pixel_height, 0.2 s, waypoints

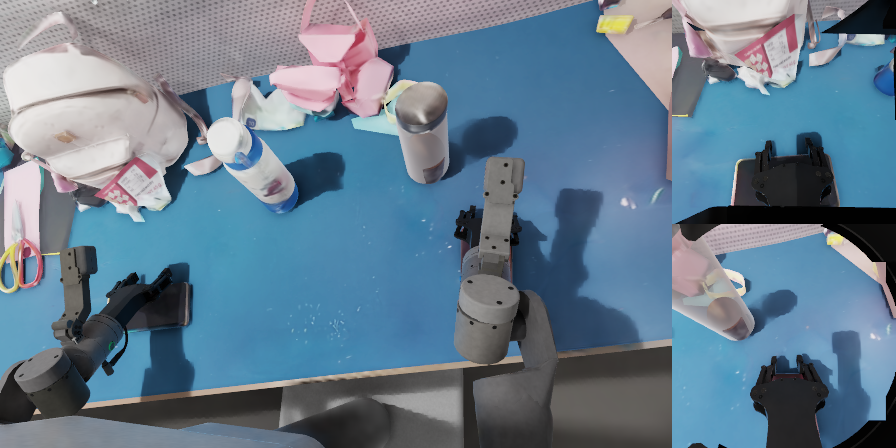R 75 673 223, 14 71 69, 98 -1 -19, 38. L -517 677 154, -6 71 71, 100 0 8, 62. Camera 700, -23 92 31, 97 24 0

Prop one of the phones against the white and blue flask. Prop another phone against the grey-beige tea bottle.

R487215016501499500499 L153277013500501500501
